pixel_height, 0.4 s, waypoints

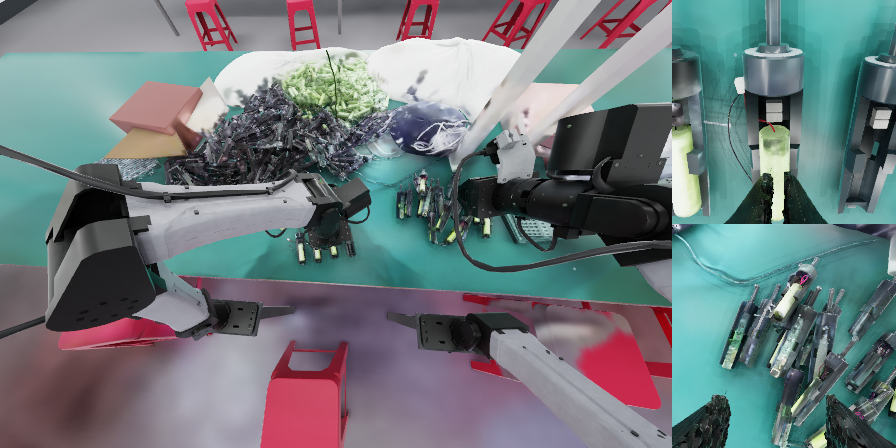R 268 347 220, -10 78 61, 99 -1 16, 46. L -28 517 167, 4 100 2, 98 -5 19, 8. Camera 563, -3 92 39, 100 3 0

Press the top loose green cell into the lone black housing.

R468191216500500500499 L330246014494500509499
